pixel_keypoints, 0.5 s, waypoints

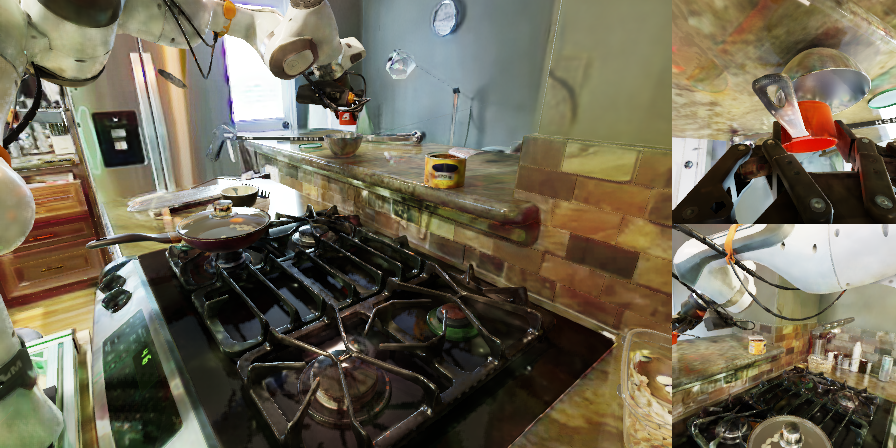R 31 -306 1032, 26 43 86, -90 -21 38, 52. Camera 384, -2 -93 -36

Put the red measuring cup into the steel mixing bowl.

R491301572509353558499352546
